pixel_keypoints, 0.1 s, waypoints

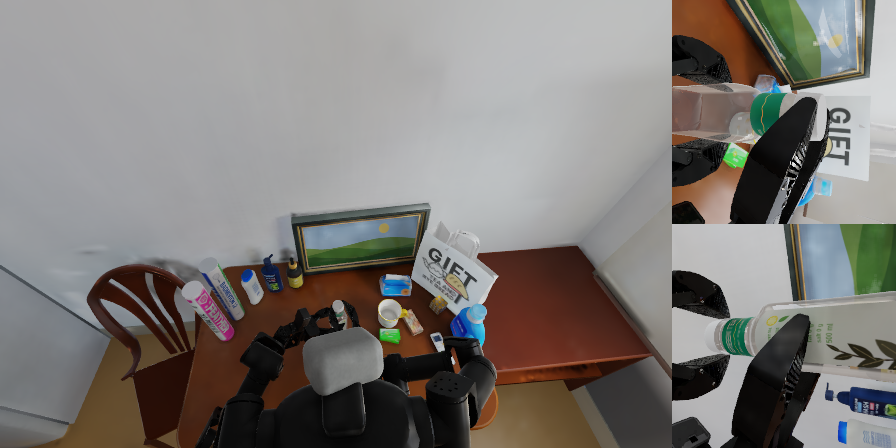R 7 296 1076, -41 -85 32, -91 33 -27, 41. L 14 368 1158, 82 -13 55, 49 64 -59, 50. Camera 1296, -3 -67 -74

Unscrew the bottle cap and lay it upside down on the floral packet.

R522663509503619496499623504 L477654501506645510502635490
